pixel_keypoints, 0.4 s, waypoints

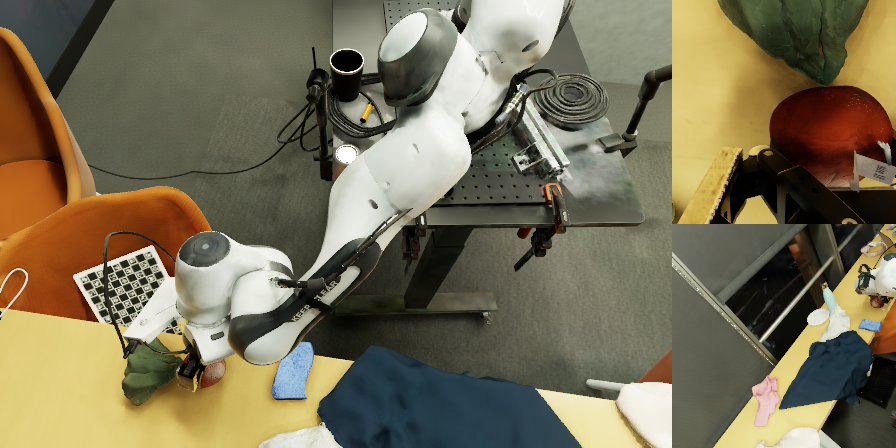R -256 279 836, -21 71 67, 24 -62 74, 71. Camera 899, -1 -46 -89

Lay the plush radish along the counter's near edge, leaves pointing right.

R369669502360736519372701485
